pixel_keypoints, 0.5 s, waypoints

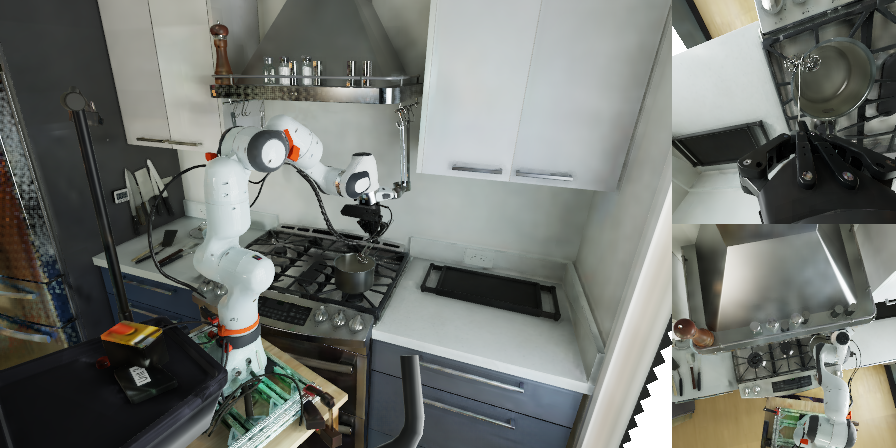R 148 62 1452, 17 88 45, -77 -17 62, 2. Camera 857, 0 -93 -38

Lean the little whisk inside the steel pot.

R517507531527543540525542536
